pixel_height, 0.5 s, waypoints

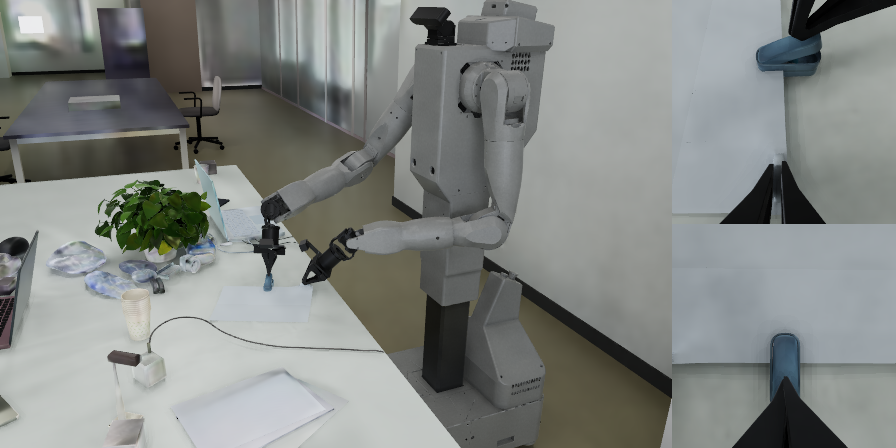R -223 828 1796, -3 88 -48, -100 -1 3, 0. L -100 843 1764, -70 71 7, 10 0 100, 6. Base. Camera 884, 0 34 94, 100 0 0

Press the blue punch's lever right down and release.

R270276041501500500500 L305281041500500500498 B500500500
